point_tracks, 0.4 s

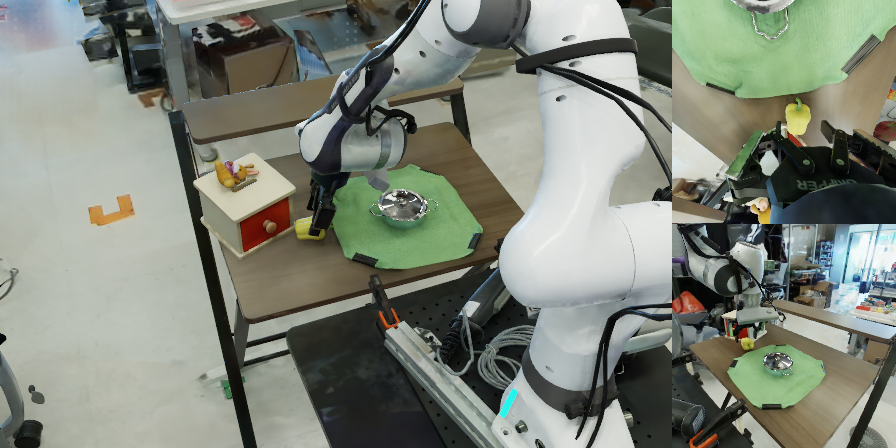R -46 -7 1471, -27 72 64, 7 68 -73, 72. Camera 1044, 0 -73 -68
0: (329.0, 174.9, 1.394)
1: (312.0, 205.2, 1.505)
2: (314.2, 236.4, 1.437)

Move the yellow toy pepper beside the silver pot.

0: (325.0, 181.8, 1.409)
1: (310.0, 211.6, 1.520)
2: (311.6, 242.6, 1.452)
